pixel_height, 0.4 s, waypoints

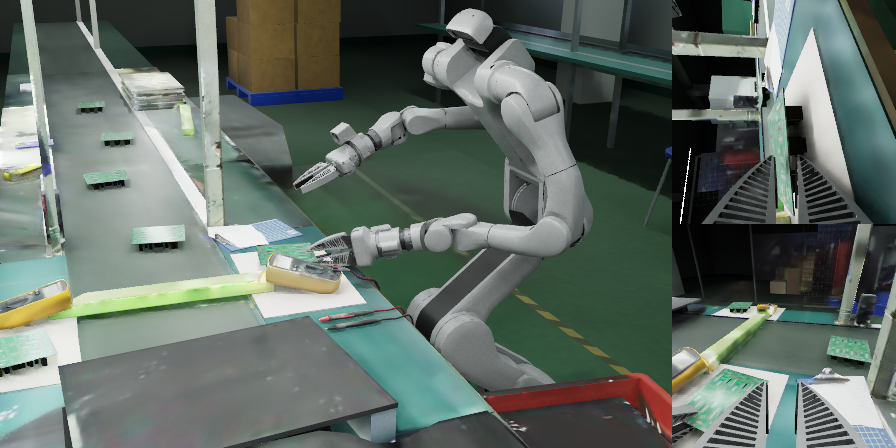R -94 653 2095, -78 38 -50, -54 1 84, 30. L -59 784 1916, -96 23 17, 23 97 -4, 21. Camera 819, 0 34 94, 100 0 0

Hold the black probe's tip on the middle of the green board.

R302186166500500500501 L325255045500500500502
